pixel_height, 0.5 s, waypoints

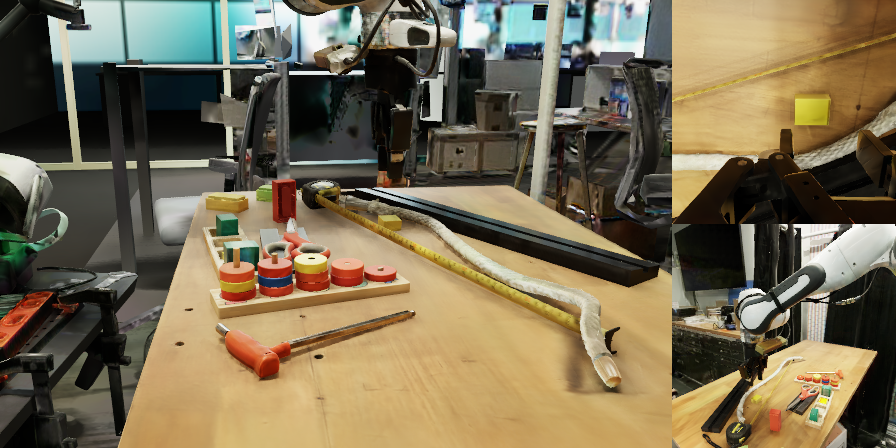R 79 174 923, 1 100 -1, -18 1 98, 44. Camera 265, 0 27 96, 100 0 0

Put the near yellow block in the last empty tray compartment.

R390210028500500501499
